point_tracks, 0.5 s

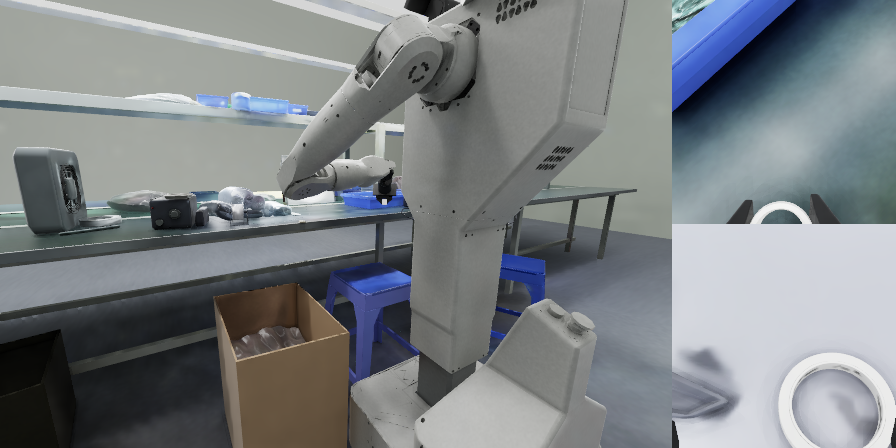R 112 -720 1589, -48 39 78, 82 -11 56, 89. L 226 -104 1300, 14 54 83, 98 4 -19, 23. Camera 206, 0 -98 -20
0: (367.6, 80.7, 1.495)
1: (348.0, 96.1, 1.559)
2: (362.9, 98.8, 1.619)
10: (384.7, 184.6, 1.200)
11: (389.2, 201.7, 1.296)
12: (379.9, 201.5, 1.304)

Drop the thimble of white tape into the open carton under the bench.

0: (367.6, 80.7, 1.495)
1: (347.9, 96.1, 1.558)
2: (363.0, 98.8, 1.619)
10: (377.4, 184.3, 1.181)
11: (380.9, 201.8, 1.278)
12: (374.4, 201.7, 1.283)
